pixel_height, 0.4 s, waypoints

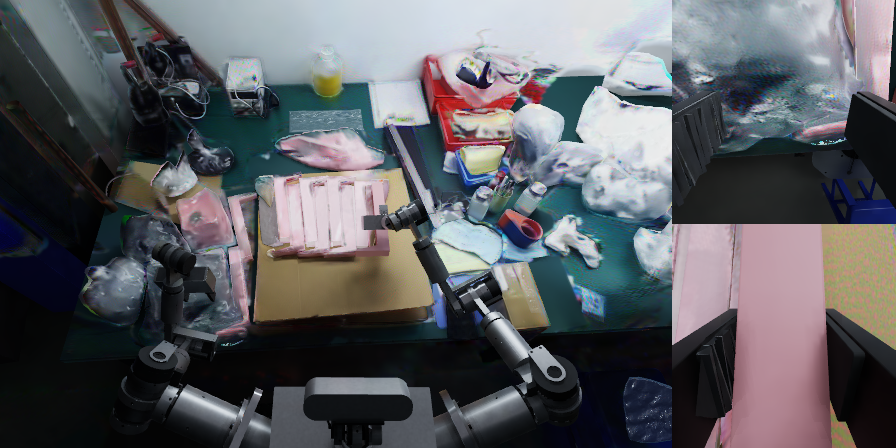R 162 1130 720, -1 84 54, 100 -1 3, 38. L -407 1150 461, 3 100 1, 100 -3 0, 72. Camera 1289, 1 85 53, 100 -1 0

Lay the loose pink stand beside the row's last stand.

R380224142500500500462 L199296139
